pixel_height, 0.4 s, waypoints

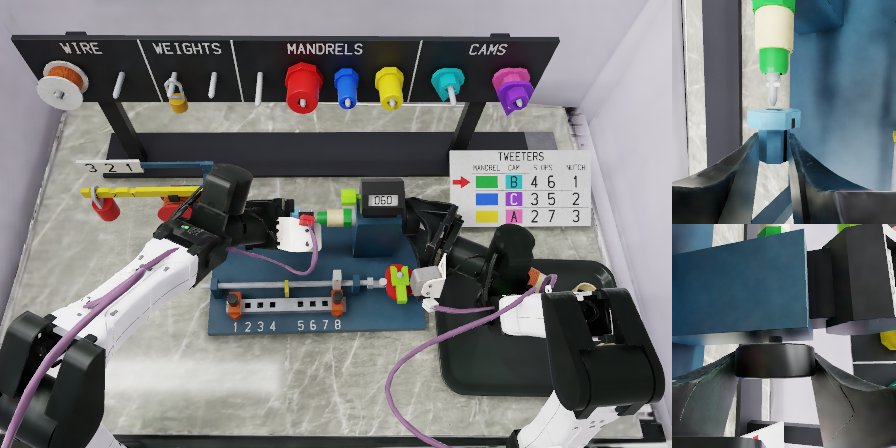R 154 825 436, -88 11 46, 0 -97 23, 64. L -65 820 429, 68 61 41, 3 53 -85, 26. Camera 951, 2 89 46, 100 -3 0

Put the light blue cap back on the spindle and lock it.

R411219126500500500458 L287220132500500500474
